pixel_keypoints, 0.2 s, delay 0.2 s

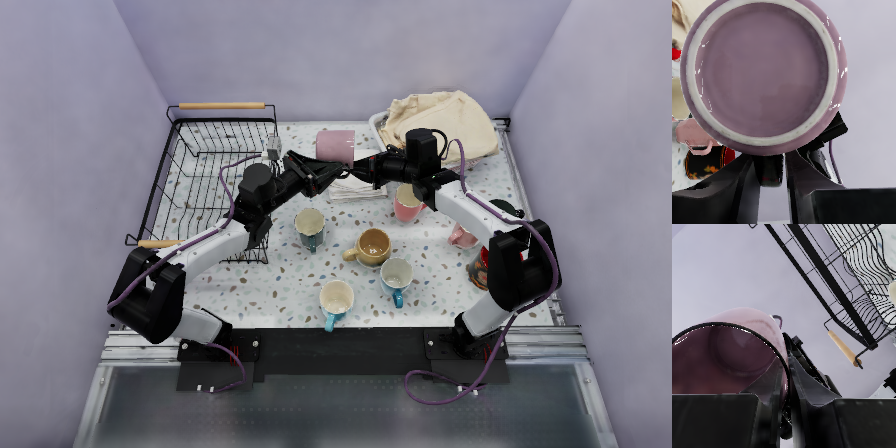R 25 -139 885, -82 -22 53, 2 92 40, 6. L 0 -129 840, 74 -59 32, 2 -46 -89, 16. Camera 957, -1 -49 -87

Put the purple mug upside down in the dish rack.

R555425500510394491510434509 L459460499500411508500420491
